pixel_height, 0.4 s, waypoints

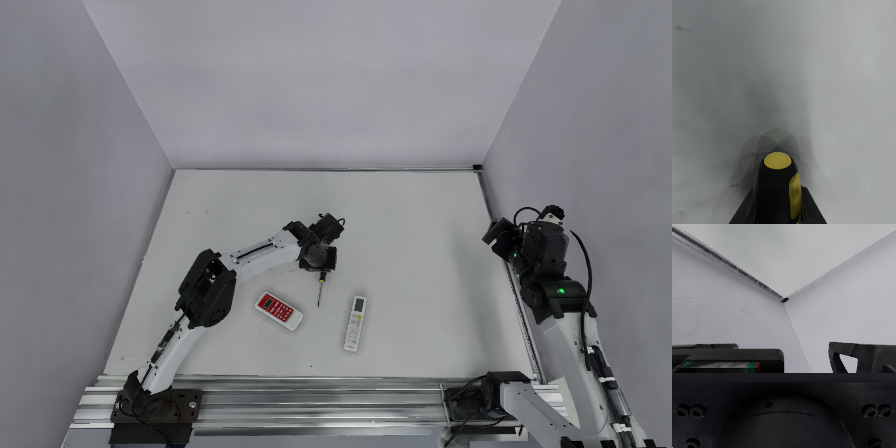R 407 685 433, 22 51 83, -83 -36 44, 96. L -32 947 491, 19 96 21, 98 -17 -13, 24. Camera 964, 0 83 56, 100 0 0

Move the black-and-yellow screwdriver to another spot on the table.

R512235278 L324265020501500500476
